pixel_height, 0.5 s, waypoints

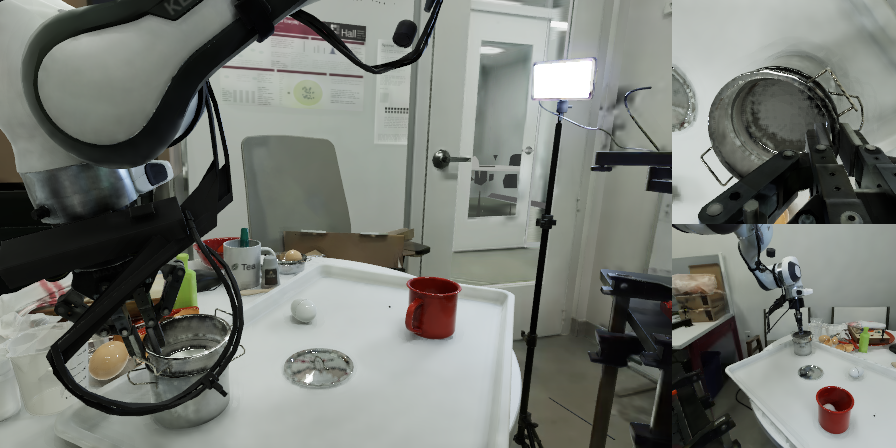R -212 227 424, 16 97 18, -89 22 -40, 13. Camera 323, 0 20 98, 100 -1 0

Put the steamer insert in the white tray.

R149322126500500500487
